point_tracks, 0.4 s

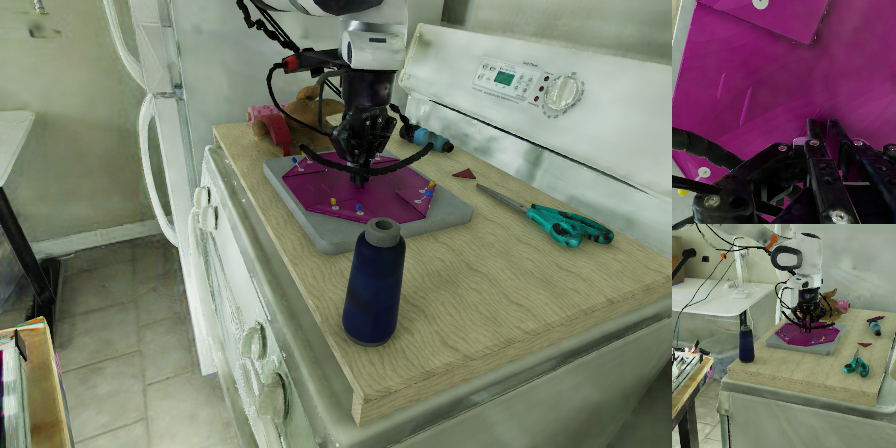R 38 -79 615, -6 85 52, 70 -34 63, 12. Camera 348, 5 -85 -53
0: (367.1, 97.1, 0.552)
1: (352.9, 177.1, 0.605)
2: (366.4, 171.8, 0.625)

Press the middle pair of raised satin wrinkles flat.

0: (367.0, 89.8, 0.546)
1: (353.2, 171.2, 0.599)
2: (366.5, 166.0, 0.619)
